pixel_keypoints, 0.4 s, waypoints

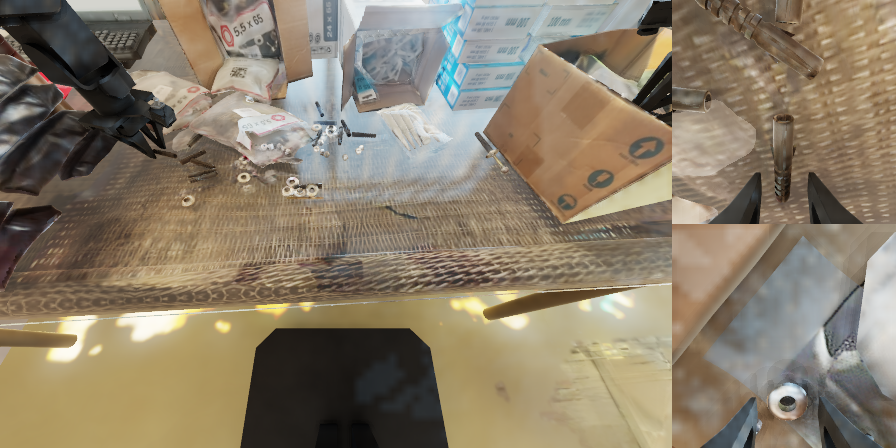R 434 -156 326, -14 41 90, 57 -71 41, 35. L -366 -152 454, 1 51 86, -27 83 -49, 27. Base. Camera 332, 0 -50 -86

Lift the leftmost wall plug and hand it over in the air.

R906184500797356497798325503 L268299509313402505329377510 B500500500
